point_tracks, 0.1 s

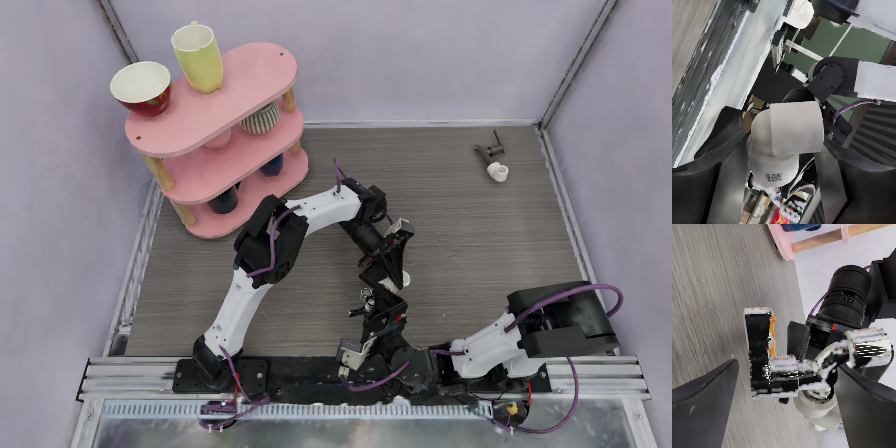R 76 167 908, -58 -61 54, 18 -75 -64, 76. L 122 133 912, 65 75 -12, 43 -50 -75, 49. Camera 991, -2 -52 -86
0: (410.0, 345.2, 0.843)
1: (366.9, 315.9, 0.939)
2: (377.3, 287.6, 0.877)
10: (356.4, 243.7, 0.926)
11: (401.9, 279.8, 0.886)
12: (384.7, 292.3, 0.937)

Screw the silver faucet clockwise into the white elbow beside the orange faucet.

0: (417.7, 358.8, 0.824)
1: (372.4, 328.4, 0.919)
2: (383.2, 300.0, 0.859)
10: (355.6, 243.3, 0.927)
11: (395.4, 283.4, 0.905)
12: (389.3, 287.7, 0.924)
